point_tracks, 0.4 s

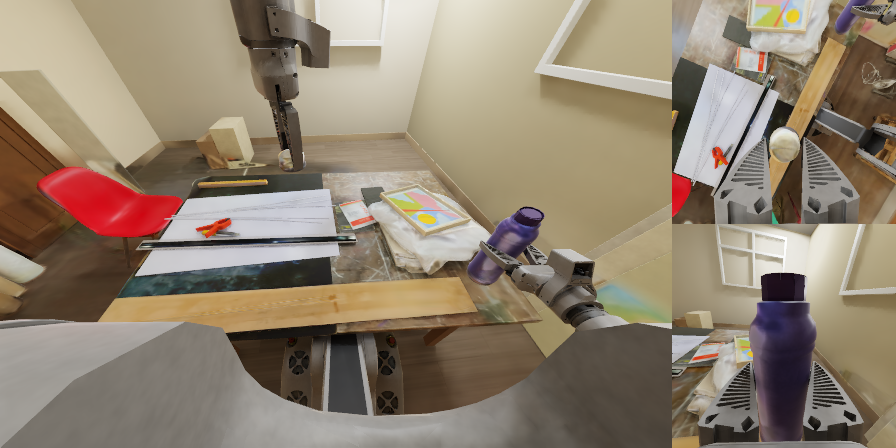R 511 63 594, 8 -48 87, 99 -4 -11, 103. L -98 -149 425, 0 70 71, 49 62 -61, 61. Base. Head 0 45. Camera 708, 0 -70 -71
0: (534.5, 271.8, 0.489)
1: (481.1, 245.0, 0.601)
2: (524.8, 244.0, 0.587)
10: (280.2, 90.9, 0.340)
11: (298.5, 163.9, 0.401)
12: (285.4, 149.0, 0.450)
base: (0.000, 0.000, 0.000)
head: (0.000, 0.783)

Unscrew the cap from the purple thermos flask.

0: (561.7, 282.7, 0.506)
1: (519.3, 251.9, 0.615)
2: (550.0, 257.7, 0.599)
10: (280.1, 91.0, 0.340)
11: (294.8, 159.9, 0.413)
12: (288.3, 152.5, 0.438)
base: (0.000, 0.000, -0.001)
